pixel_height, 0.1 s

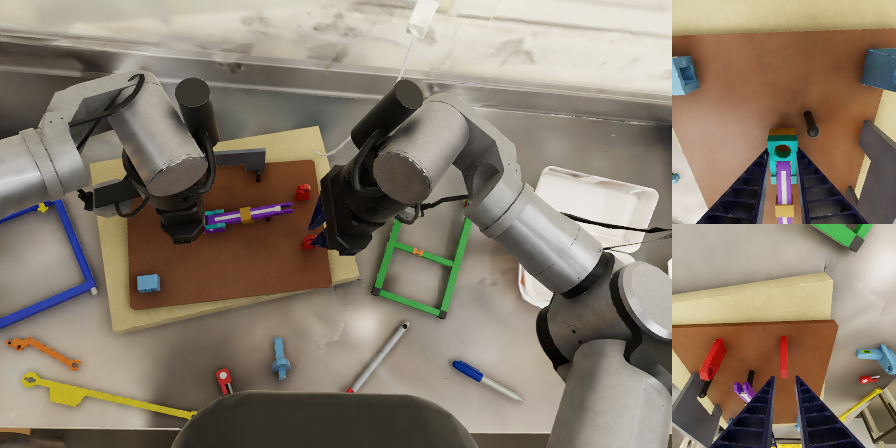R 77 770 248, -26 96 -5, 14 -1 -99, 22. L -105 803 275, 0 100 0, -14 0 99, 28. Camera 878, 13 94 32, 99 -14 0

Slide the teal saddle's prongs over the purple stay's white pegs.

R313236099500500500500 L194219075500500500472
